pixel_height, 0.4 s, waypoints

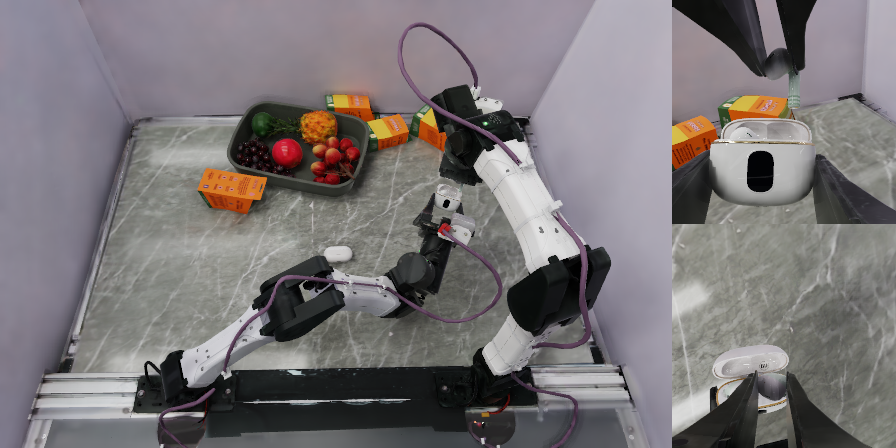R 261 705 559, 33 78 54, 91 -10 -41, 18. L 238 761 528, 32 -36 87, 95 11 -30, 54. Camera 961, 1 85 53, 100 -1 0

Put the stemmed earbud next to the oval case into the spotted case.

R460178243499500500494 L447203200500500500459
